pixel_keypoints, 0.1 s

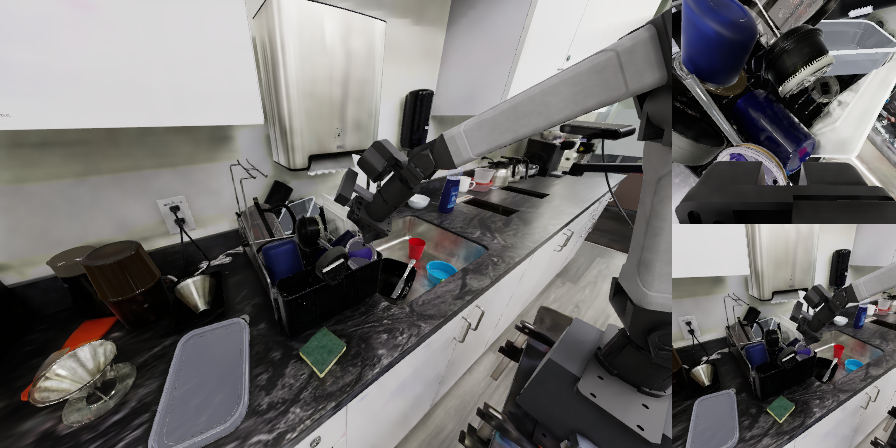R 83 40 535, -46 52 72, 24 -71 66, 5. Camera 620, -1 -88 -47

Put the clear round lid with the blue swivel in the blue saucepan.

R564483501532526506532519496
